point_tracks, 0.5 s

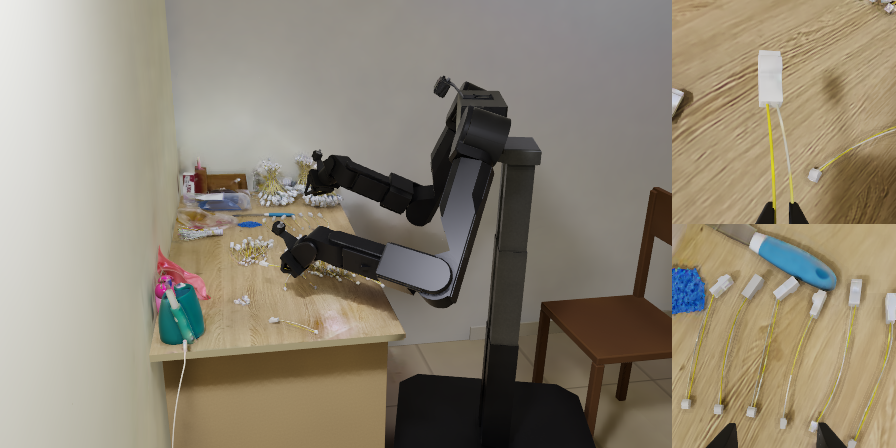R -84 -106 2235, -55 50 67, 78 2 63, 33. L -134 117 1744, -53 43 73, 55 -48 68, 5. Camera 798, 0 -94 -34
0: (330.4, 173.0, 2.154)
1: (304.7, 192.3, 2.218)
2: (317.2, 193.0, 2.251)
10: (308.0, 250.2, 1.656)
11: (288.0, 266.0, 1.752)
12: (282.2, 271.2, 1.735)

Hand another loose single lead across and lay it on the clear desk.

0: (332.0, 177.9, 2.190)
1: (313.2, 197.8, 2.274)
2: (327.5, 196.5, 2.298)
10: (318.4, 262.1, 1.607)
11: (297.0, 284.6, 1.693)
12: (292.3, 288.0, 1.678)
